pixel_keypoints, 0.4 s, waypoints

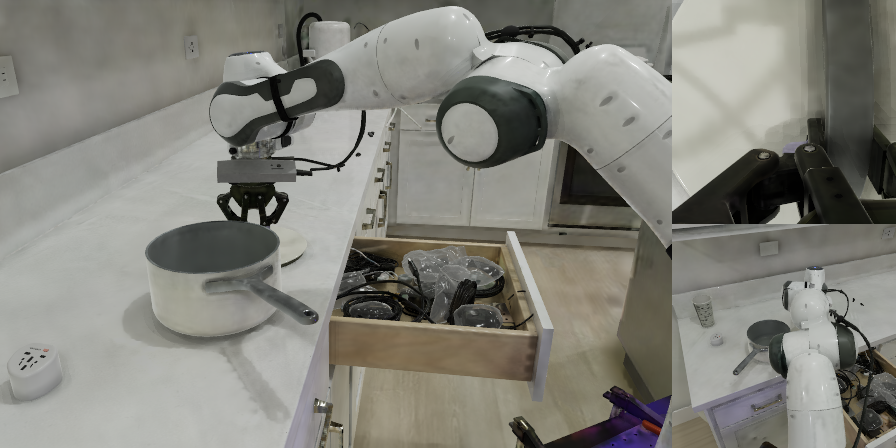R -160 25 1084, -3 92 39, -99 3 -14, 21. Camera 449, 0 -93 -37

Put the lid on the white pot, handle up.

R420382479426473479416473481
